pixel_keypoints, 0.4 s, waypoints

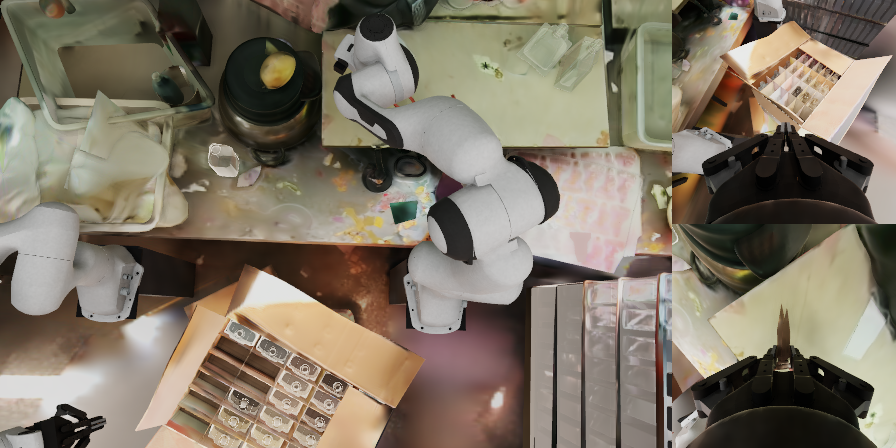R 86 -350 1316, 2 14 99, 51 -85 11, 19. L -531 442 1096, 51 3 86, 22 96 -16, 1. Camera 1456, 0 -17 -99

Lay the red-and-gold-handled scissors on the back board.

R531279548526310545530302543 L207826500263802501261792500
